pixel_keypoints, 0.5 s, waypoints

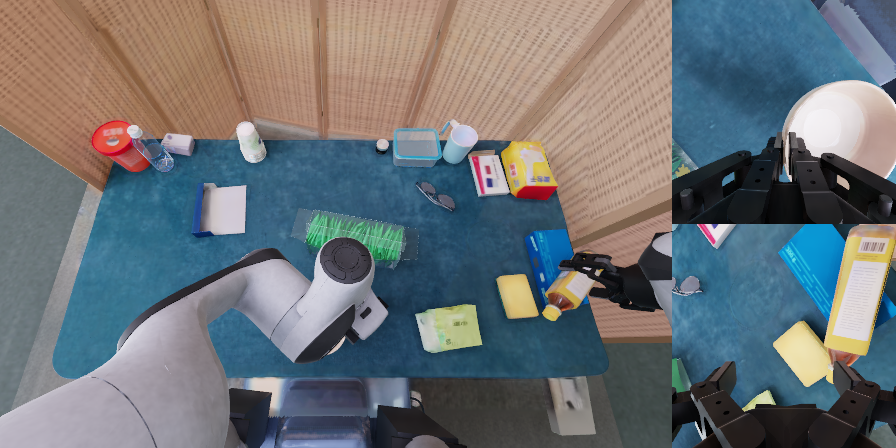R 506 115 630, -18 9 98, 77 63 9, 85. L 4 195 686, -3 46 89, -71 61 -34, 5. Camera 829, 1 -37 -93

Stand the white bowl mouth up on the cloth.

R808588566737562575778611535 L511614591502634578506626576
